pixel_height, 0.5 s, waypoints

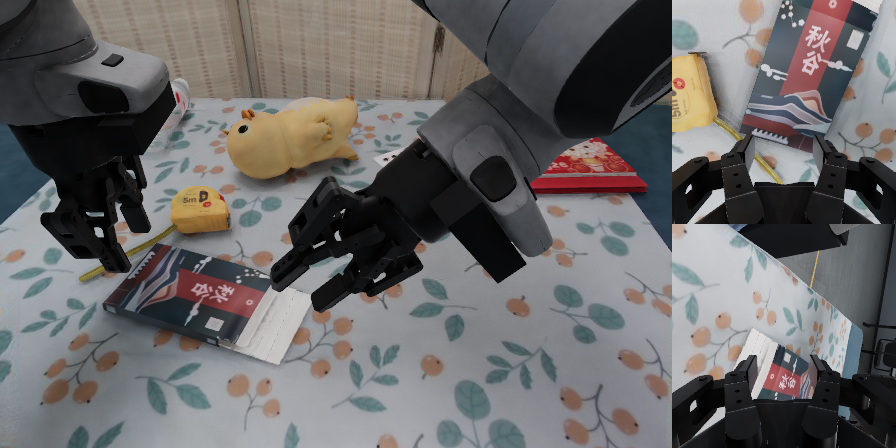R -29 272 224, -76 62 -22, -60 -79 -17, 47. L -228 286 300, 0 100 0, 2 0 -100, 52. Camera 357, -1 66 75, 100 1 0

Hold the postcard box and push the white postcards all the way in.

R305300061500500500500 L133247058500500500501
